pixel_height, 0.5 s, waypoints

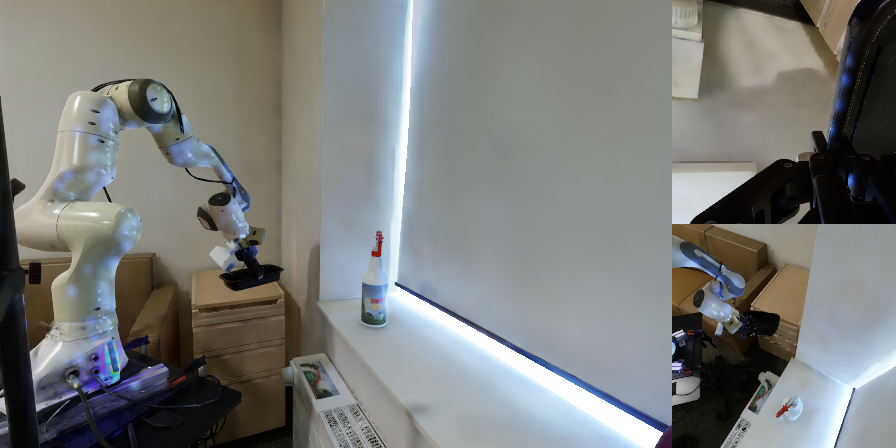R -268 362 1159, 25 86 44, -62 -21 76, 12. Camera 522, 0 13 99, 100 -2 0

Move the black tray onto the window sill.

R282276221509522498489
